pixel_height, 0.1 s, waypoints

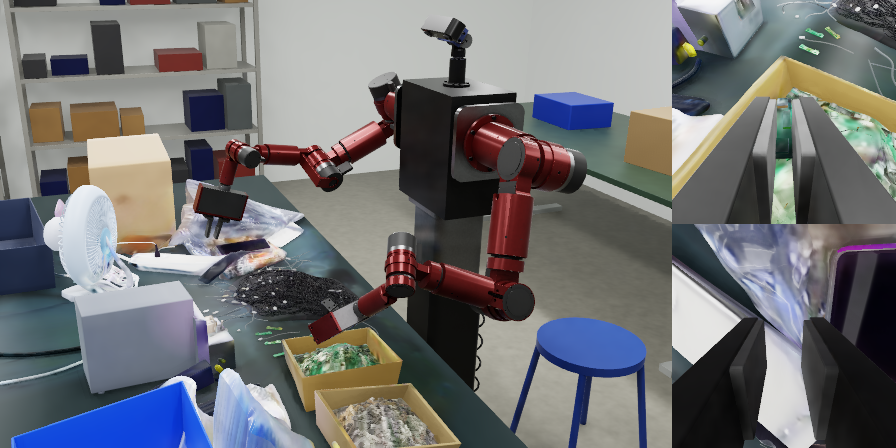R -385 797 2097, -29 95 -11, 89 31 34, 18. L -33 759 1391, -57 64 52, 68 1 73, 7. Camera 884, 0 34 94, 100 0 0

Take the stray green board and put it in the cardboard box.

R212233088500500500501 L323351087501473500495
